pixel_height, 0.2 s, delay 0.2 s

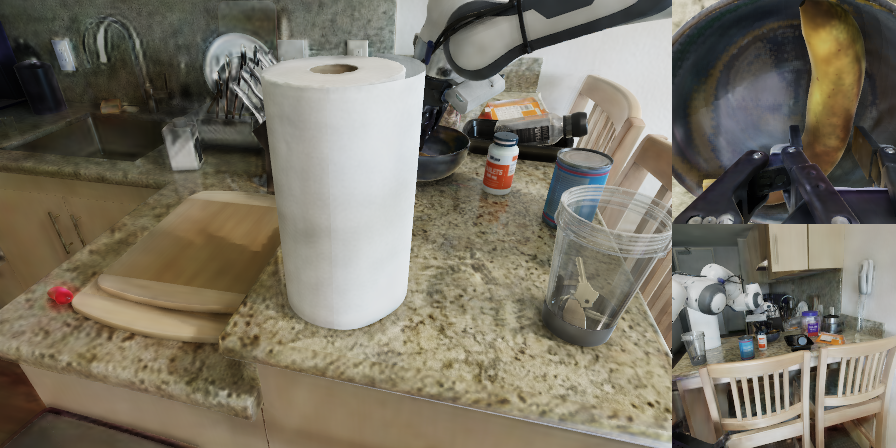R 141 319 793, -16 96 23, -70 6 -71, 42. Camera 369, -1 53 85, 100 3 0

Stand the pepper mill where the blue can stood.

R410150048499500500499
